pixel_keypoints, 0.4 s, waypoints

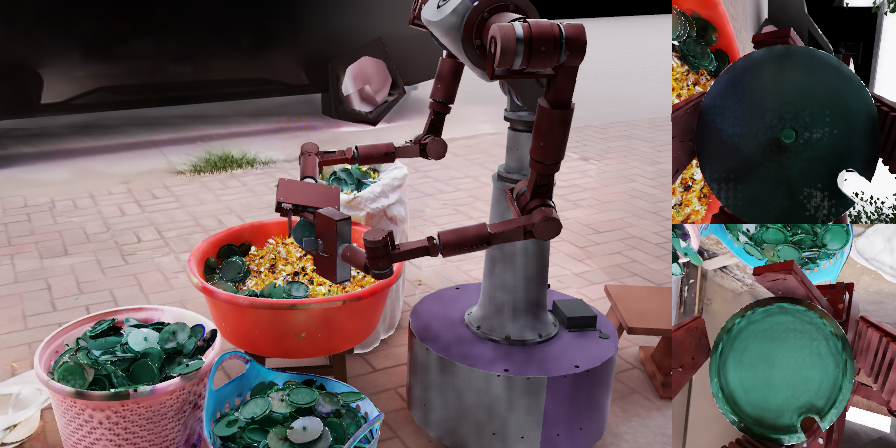R -73 26 1907, -1 76 -65, 98 14 16, 75. L -76 19 1899, -59 -28 76, 0 -94 -34, 76. Camera 1284, 0 -94 -34

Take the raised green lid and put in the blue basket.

R472462500449510499493520501 L498533500469488501470534499
